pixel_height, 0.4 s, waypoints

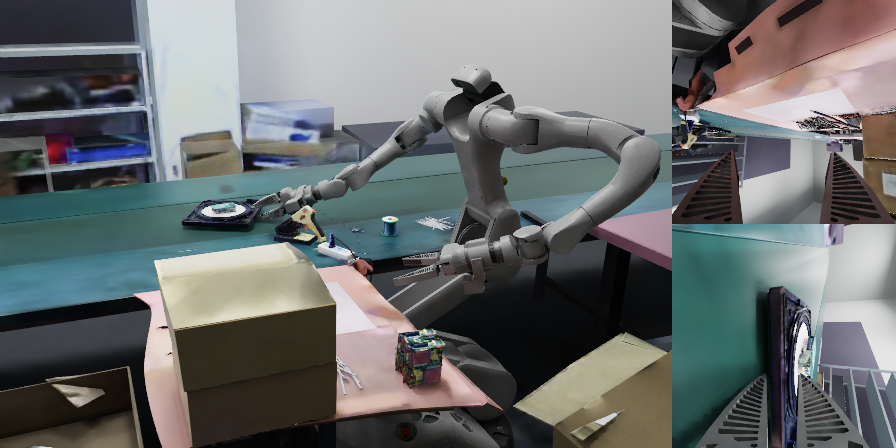R -300 791 2299, -93 34 14, -34 -94 5, 38. L 175 699 1550, -91 32 26, -27 2 -96, 119. Camera 822, 0 34 94, 100 0 0

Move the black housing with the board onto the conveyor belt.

R263211035500499500502 L402271123500500500501
